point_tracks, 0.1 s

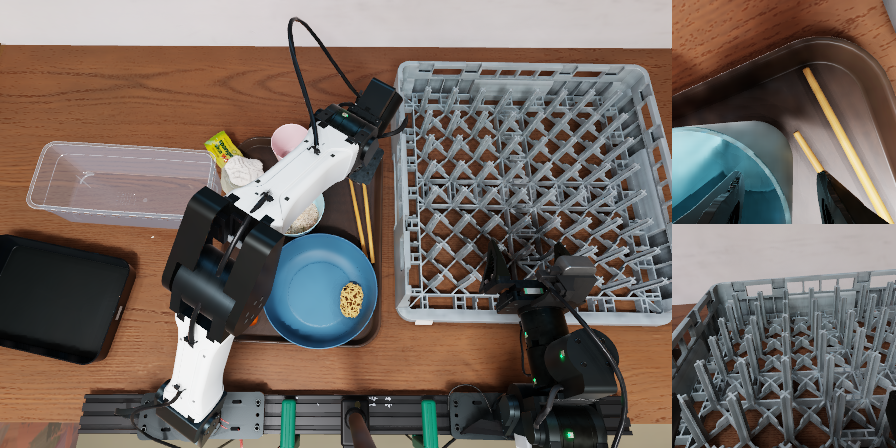R 285 39 643, -1 -88 47, 100 3 7, 97. L 22 -119 802, -2 -5 100, 90 44 4, 35. Camera 792, 0 -33 -94
0: (544.5, 330.1, 0.587)
1: (487.8, 249.2, 0.639)
2: (563.0, 251.4, 0.647)
10: (350.8, 152.9, 0.682)
11: (360.8, 166.7, 0.803)
12: (334.3, 153.6, 0.801)

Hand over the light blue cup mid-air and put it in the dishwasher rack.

0: (544.5, 330.1, 0.586)
1: (487.8, 249.2, 0.639)
2: (563.0, 251.3, 0.647)
10: (350.6, 153.2, 0.684)
11: (352.3, 163.3, 0.805)
12: (342.7, 158.6, 0.804)
